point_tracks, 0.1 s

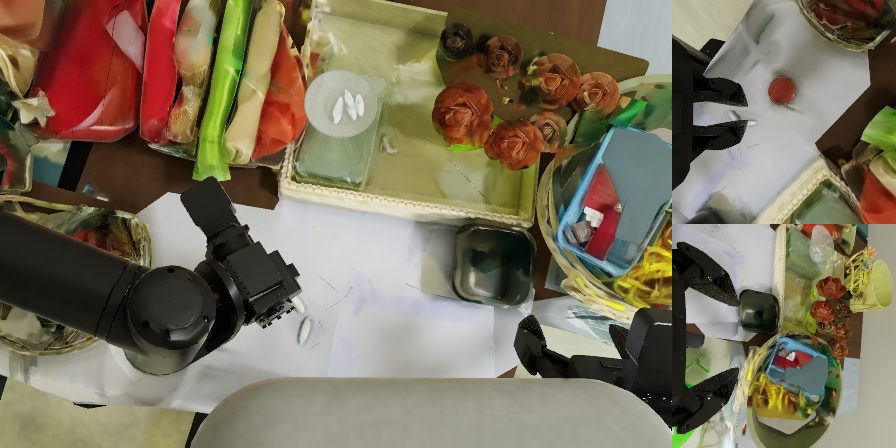R 284 116 764, 6 -41 91, 99 11 -1, 92. L -86 102 870, 1 19 98, 85 -52 9, 20. Camera 955, 0 -20 -98
0: (601.4, 381.6, 0.655)
1: (523.1, 313.8, 0.765)
2: (615.0, 324.3, 0.764)
10: (263.6, 290.1, 0.752)
11: (286.4, 289.8, 0.872)
12: (261.6, 305.3, 0.868)

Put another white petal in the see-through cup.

10: (275.0, 292.4, 0.764)
11: (295.4, 292.7, 0.883)
12: (271.8, 307.6, 0.879)
